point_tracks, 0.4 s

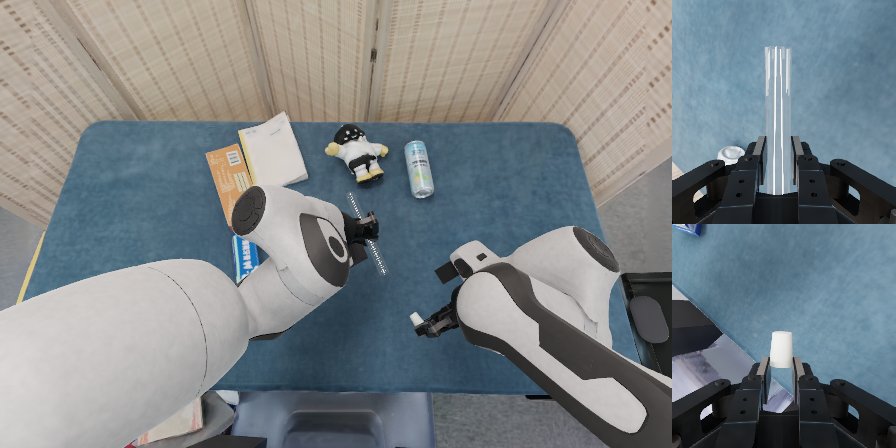R 171 191 693, -44 50 75, 75 -27 61, 18. L 62 30 758, 54 15 83, -77 49 41, 19. Camera 868, 0 -40 -92
0: (473.4, 304.9, 0.603)
1: (421.4, 330.7, 0.682)
2: (433.4, 322.0, 0.705)
10: (334.1, 230.8, 0.658)
11: (358.7, 243.0, 0.766)
12: (373.9, 234.0, 0.750)

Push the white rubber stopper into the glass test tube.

0: (448.6, 272.4, 0.624)
1: (397.0, 296.6, 0.701)
2: (403.9, 295.0, 0.713)
10: (335.0, 233.7, 0.655)
11: (363.2, 243.4, 0.758)
12: (371.1, 238.7, 0.750)
